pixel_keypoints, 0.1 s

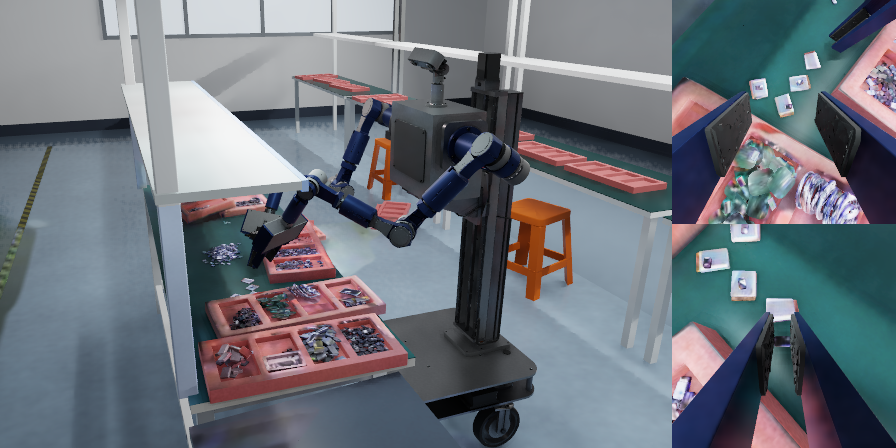R -272 129 2001, -28 94 -17, -86 -17 48, 12. L -219 107 1824, -46 65 61, 61 -27 74, 50. Camera 857, 0 -94 -34

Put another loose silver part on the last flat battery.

R427510495418563496413561493 L443515500437547502418560498
